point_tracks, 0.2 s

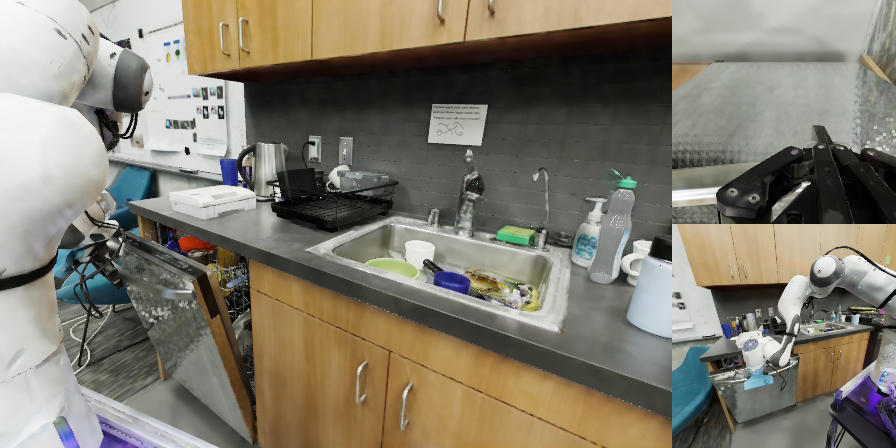R -642 179 959, 17 82 55, -80 -21 56, 0. Camera 306, 3 -96 -28
0: (94.7, 253.4, 0.893)
1: (119.8, 285.6, 0.954)
2: (116.9, 283.5, 0.965)

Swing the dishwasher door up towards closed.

0: (112.3, 241.6, 0.917)
1: (135.4, 274.4, 0.975)
2: (132.4, 272.6, 0.987)
